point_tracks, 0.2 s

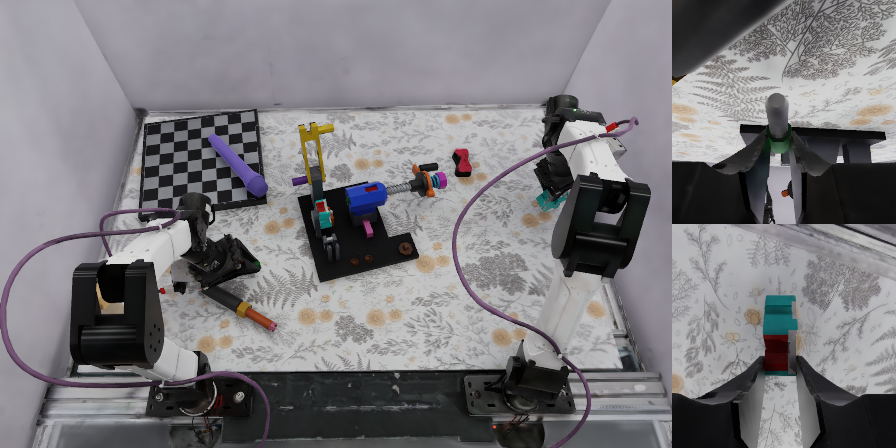R 481 -73 1041, 49 35 80, 29 80 -53, 24. L -182 91 1007, 33 41 85, -35 -78 51, 16. Camera 963, -2 -51 -86
0: (545.8, 167.1, 0.945)
1: (547.9, 183.8, 1.052)
2: (558.6, 198.9, 1.029)
10: (221.4, 245.6, 0.905)
11: (249.2, 259.5, 1.017)
12: (253.5, 273.6, 0.998)

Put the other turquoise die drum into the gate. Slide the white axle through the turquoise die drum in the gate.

0: (549.0, 162.6, 0.931)
1: (552.5, 180.9, 1.036)
2: (559.6, 191.2, 1.021)
10: (220.5, 242.4, 0.900)
11: (249.4, 258.2, 1.008)
12: (252.2, 267.5, 0.997)
